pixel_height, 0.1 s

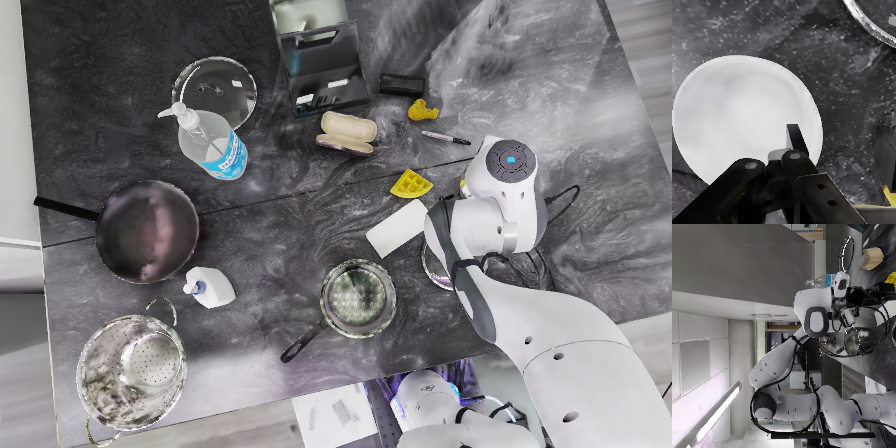R 307 841 192, 18 98 6, -91 19 -37, 42. Camera 935, -2 99 15, 100 2 0

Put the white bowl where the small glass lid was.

R467192086502502498501
